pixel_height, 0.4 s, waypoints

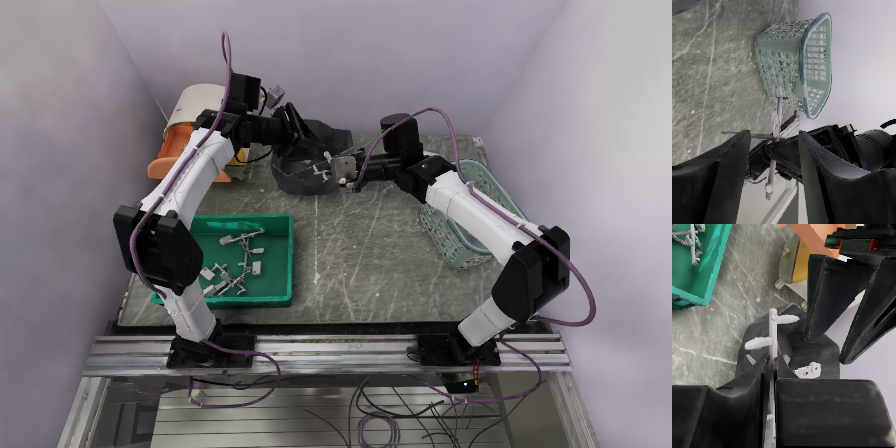R 8 570 483, -93 35 15, -16 -71 69, 6. L -29 549 533, 78 48 40, 52 -85 1, 42. Camera 852, 3 86 51, 100 -4 0

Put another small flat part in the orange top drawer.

R329171282500500500495 L327154282493504497499
